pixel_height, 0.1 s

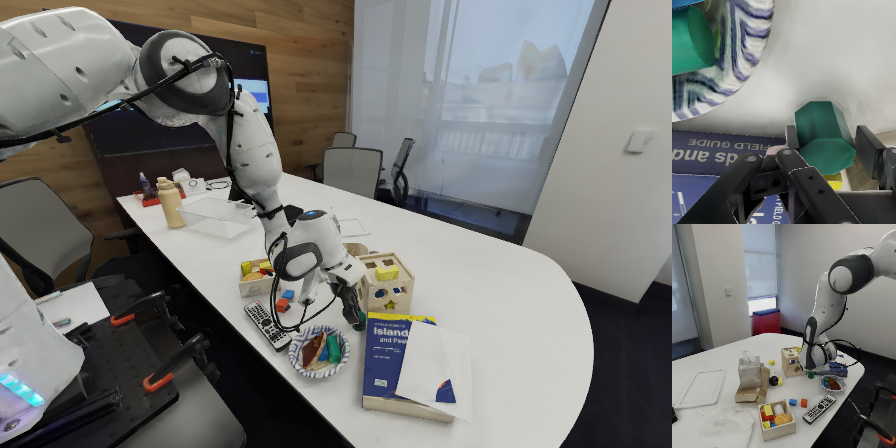R 58 561 548, 34 94 -2, 5 0 100, 46. Camera 591, 0 43 90, 100 1 0

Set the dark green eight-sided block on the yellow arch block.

R358318031499500500460
